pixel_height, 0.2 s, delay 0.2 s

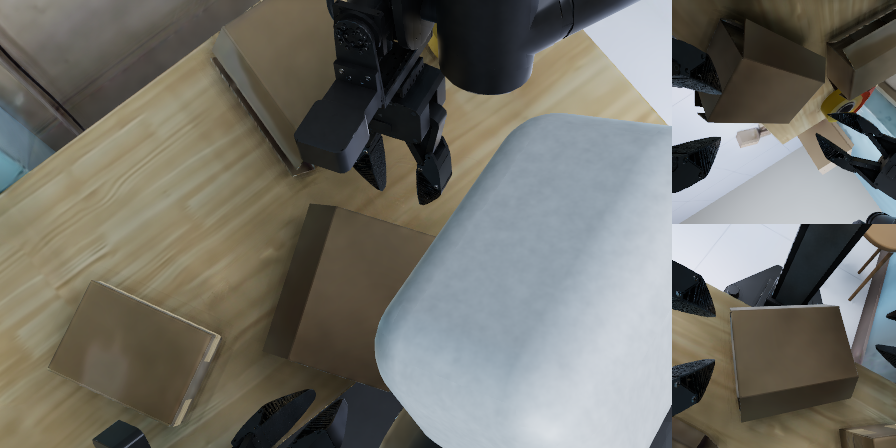R 69 901 186, 12 89 -44, -88 30 38, 42. L -13 906 -30, 65 43 63, 65 -74 -17, 44. Camera 1048, 0 99 16, 100 0 0

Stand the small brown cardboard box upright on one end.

R399196140499491497499 L332404136500503495498
